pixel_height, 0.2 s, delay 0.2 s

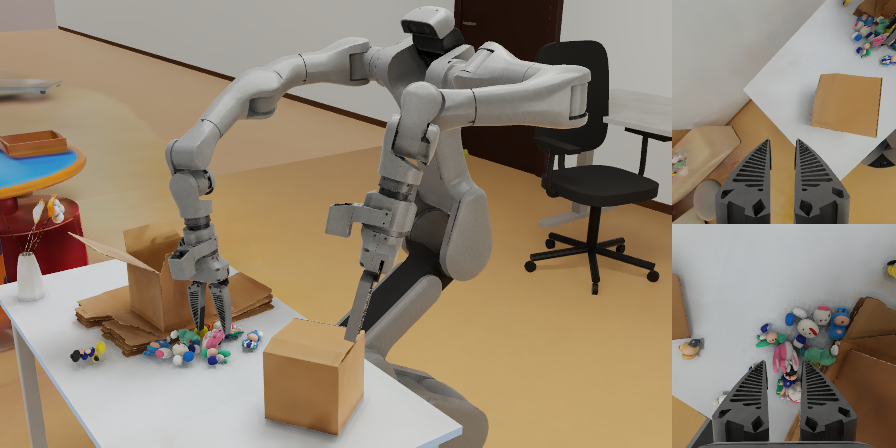R -281 840 1619, 10 99 -6, -88 11 45, 64. L 31 632 1208, -26 95 -17, 16 21 96, 45. Base. Camera 897, 0 34 94, 100 0 0

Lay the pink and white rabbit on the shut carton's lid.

R215334037500500500501 L354329265500500500501 B500500500
